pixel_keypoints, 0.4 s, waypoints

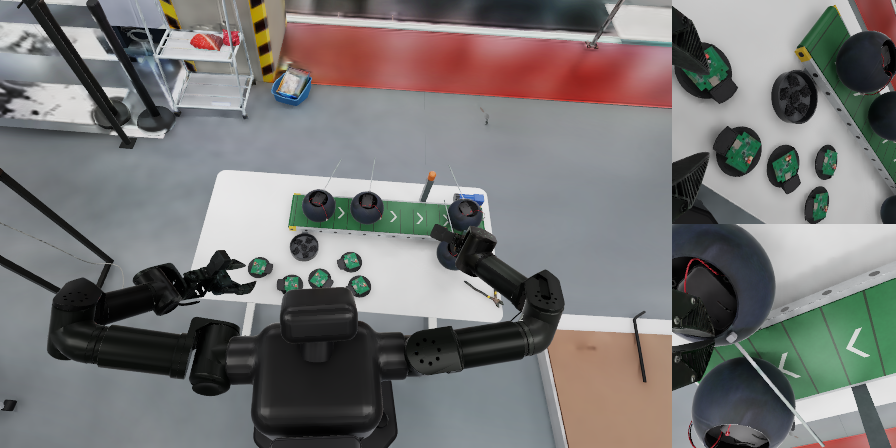R 468 60 1425, 19 -5 98, 39 -91 -12, 5. L -296 175 1329, 56 -2 83, 59 71 -38, 72. Camera 1395, 1 -48 -88

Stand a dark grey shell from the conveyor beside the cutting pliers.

R629528500622530501627517500 L388582500422590500409560500
